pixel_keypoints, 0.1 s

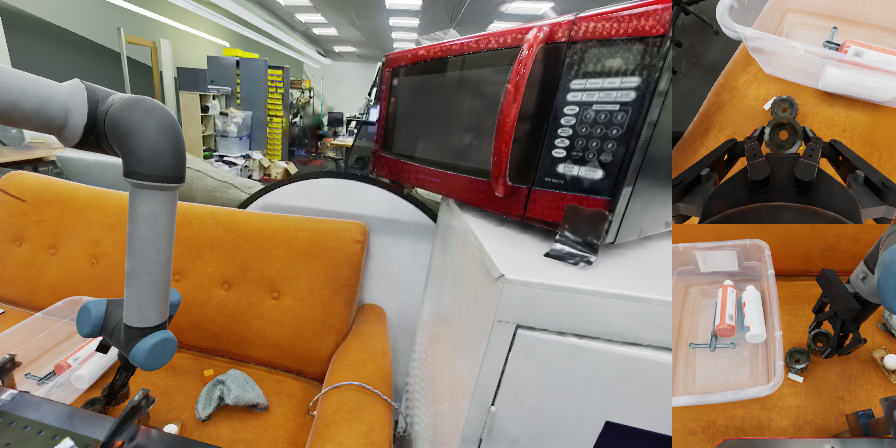R -551 416 828, -52 84 17, -18 -30 94, 58. Camera 788, 8 -94 -34

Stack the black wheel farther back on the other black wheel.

R296694498273758521280740476
